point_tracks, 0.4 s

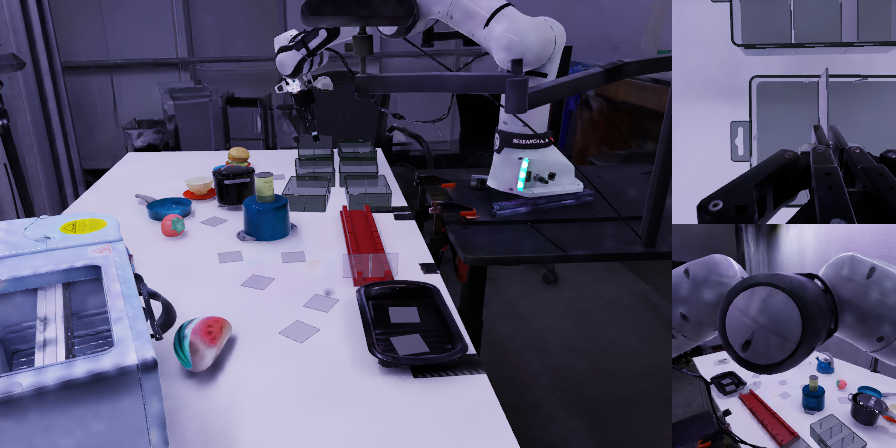R -66 -287 1888, 28 89 37, 10 36 -93, 7. Camera 534, 0 -92 -38
0: (305.3, 103.1, 1.843)
1: (315.9, 136.9, 1.900)
2: (316.4, 138.7, 1.875)

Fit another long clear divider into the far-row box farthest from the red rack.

0: (300.4, 105.7, 1.848)
1: (314.5, 138.0, 1.905)
2: (314.8, 139.5, 1.887)
